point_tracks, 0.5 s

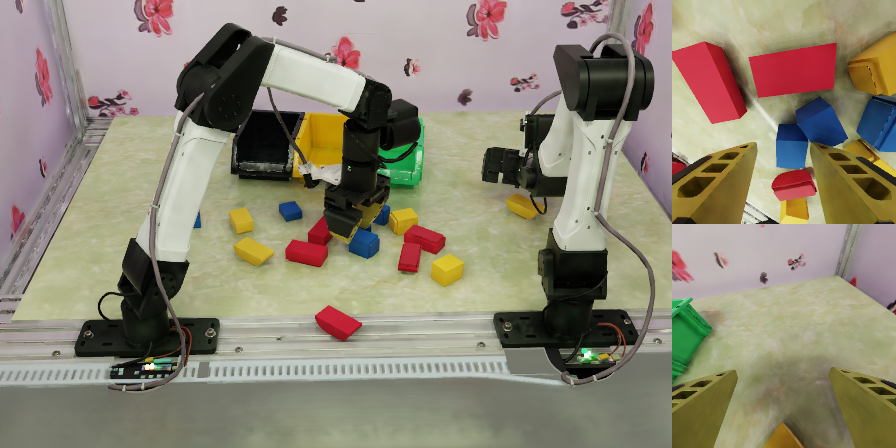R 342 -103 1398, 5 -14 99, 99 12 -3, 93. L 32 9 1261, -5 84 55, 55 -43 71, 52. Camera 748, 0 -83 -55
0: (535.4, 173.0, 1.279)
1: (490.9, 164.8, 1.400)
2: (552.1, 172.0, 1.396)
10: (359.9, 166.2, 1.196)
11: (366.7, 220.2, 1.287)
12: (343.6, 239.1, 1.236)

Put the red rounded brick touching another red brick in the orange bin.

0: (534.9, 171.2, 1.278)
1: (500.9, 164.6, 1.398)
2: (540.4, 169.5, 1.396)
10: (363.4, 174.7, 1.207)
11: (372.8, 227.1, 1.298)
12: (349.9, 247.2, 1.248)
